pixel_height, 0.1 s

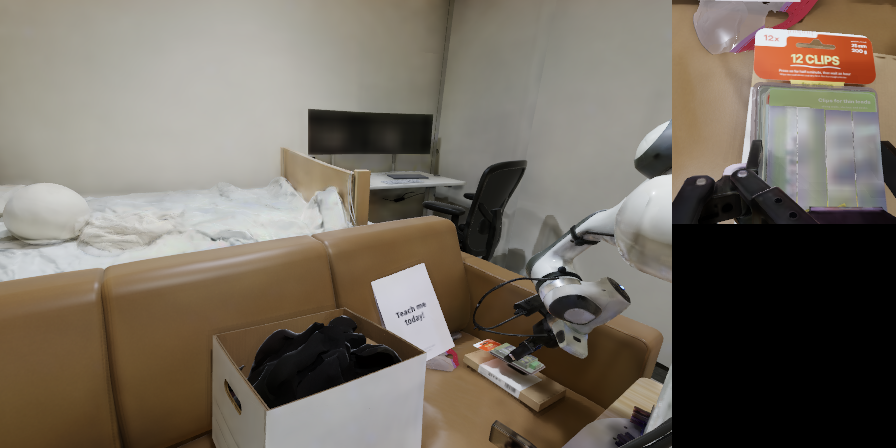R 544 624 842, -36 84 40, 80 6 60, 81. Camera 736, 1 27 96, 100 -3 0

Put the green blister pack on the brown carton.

R516356102504507498460
